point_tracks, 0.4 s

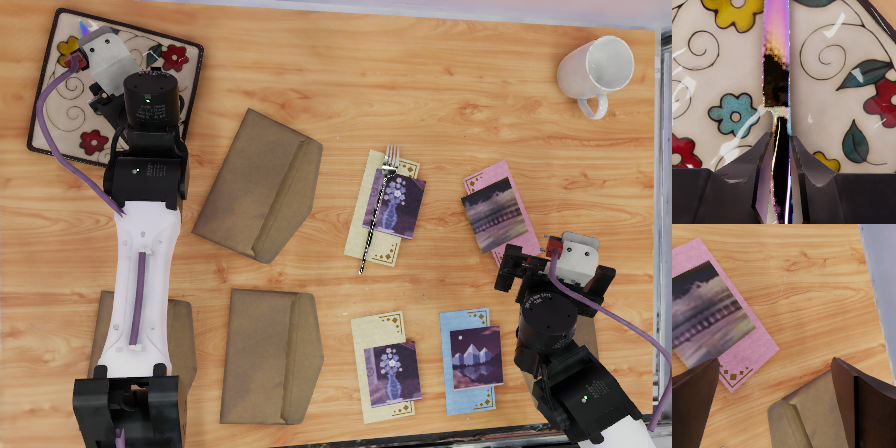R 319 53 792, 35 -74 57, 93 23 -28, 86. L -295 -178 779, -51 -61 60, 82 -55 14, 14. Camera 857, 18 2 -98
0: (539.3, 328.6, 0.724)
1: (513.7, 251.2, 0.807)
2: (588.1, 268.6, 0.777)
10: (160.3, 145.5, 0.707)
11: (144.4, 96.7, 0.782)
12: (124.2, 108.6, 0.777)

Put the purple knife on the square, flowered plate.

0: (539.3, 328.7, 0.724)
1: (513.6, 251.4, 0.807)
2: (588.0, 268.7, 0.777)
10: (161.0, 146.4, 0.706)
11: (142.2, 99.8, 0.780)
12: (130.2, 106.8, 0.777)
